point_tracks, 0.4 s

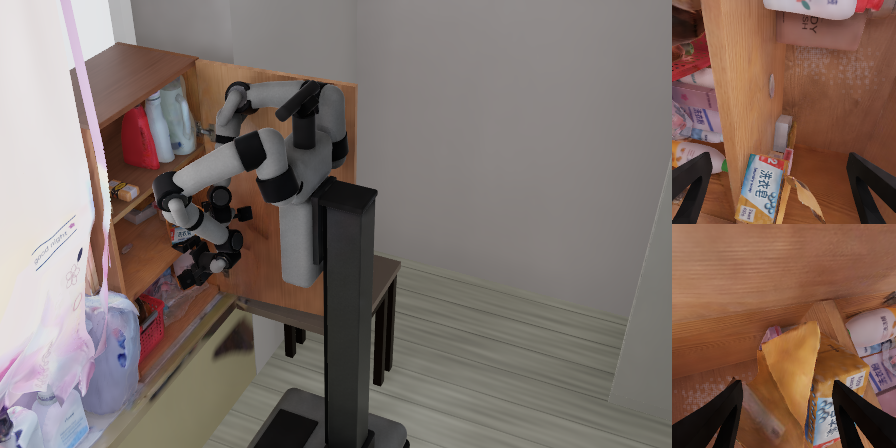R -385 -29 2588, -30 -15 94, 12 97 19, 58. L -451 102 2437, -85 -7 52, -24 -83 -50, 89. Camera 1545, 0 -83 -56
0: (218.2, 220.2, 2.475)
1: (209.8, 202.2, 2.580)
2: (213.7, 226.9, 2.595)
10: (212.9, 262.7, 2.374)
11: (174.8, 243.5, 2.409)
12: (187.3, 273.9, 2.464)

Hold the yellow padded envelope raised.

0: (221.4, 226.7, 2.474)
1: (212.7, 208.0, 2.578)
2: (216.9, 232.3, 2.595)
10: (212.9, 262.8, 2.374)
11: (174.8, 243.5, 2.409)
12: (187.4, 274.1, 2.464)
